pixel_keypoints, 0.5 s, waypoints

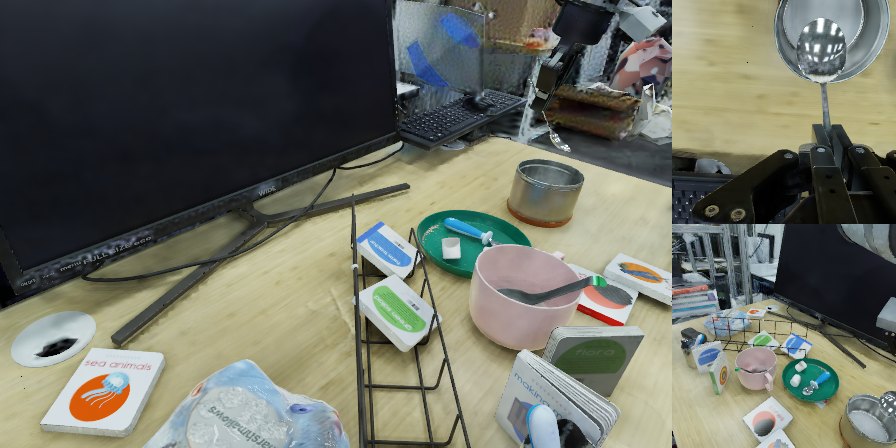R 360 -212 786, -18 76 63, -64 40 -66, 9. Camera 432, 3 -84 -54

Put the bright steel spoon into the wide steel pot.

R735277533704370526699374534
